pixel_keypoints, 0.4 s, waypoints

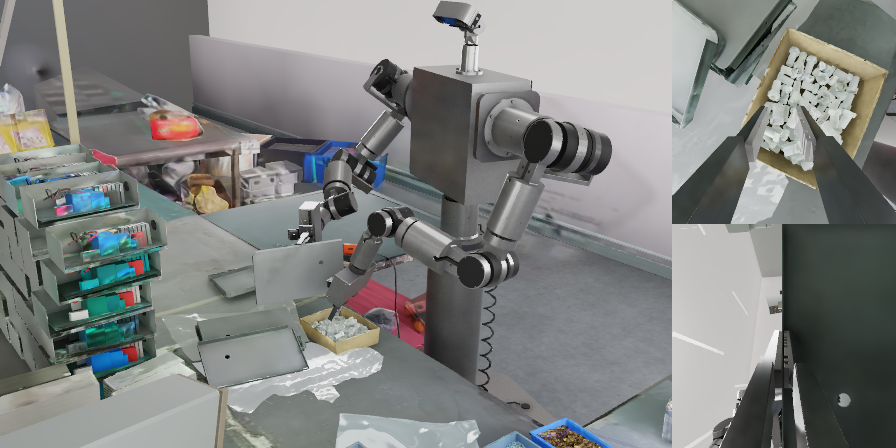R -93 53 1860, -21 31 -93, 5 95 31, 2. L -2 228 1816, -36 78 51, 50 -29 81, 23. Camera 924, 0 -94 -34

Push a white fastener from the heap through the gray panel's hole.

R476508499464526500465533498 L513597503499644501493653504
